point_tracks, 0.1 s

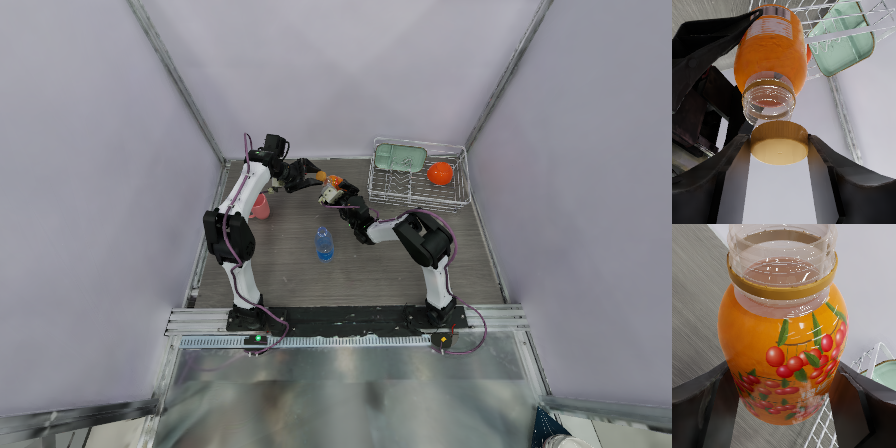R 10 -143 1010, -46 -76 47, 64 -64 -41, 56. L -68 -165 929, 60 11 79, -14 -96 24, 39. Camera 958, -2 -50 -87
0: (353.8, 209.6, 0.954)
1: (332.3, 193.8, 1.026)
2: (345.1, 179.8, 0.995)
10: (291.9, 167.8, 0.834)
11: (315.9, 169.7, 0.936)
12: (317.9, 185.0, 0.921)

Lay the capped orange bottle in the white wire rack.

0: (353.7, 209.7, 0.954)
1: (335.6, 190.1, 1.018)
2: (341.5, 183.7, 1.003)
10: (296.1, 171.3, 0.858)
11: (319.4, 175.0, 0.959)
12: (320.9, 187.2, 0.945)
